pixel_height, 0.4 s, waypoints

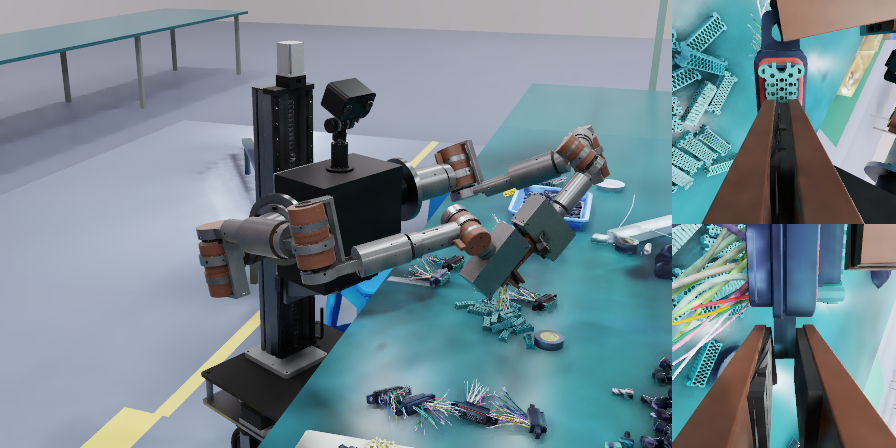R 393 720 1612, 57 68 47, 62 -72 30, 8. L 404 702 1673, -64 69 -33, -62 -72 -30, 0. Base. Camera 861, 0 34 94, 100 0 0

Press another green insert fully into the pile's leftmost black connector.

R514284134498498501492 L513267150501499500500 B500500500
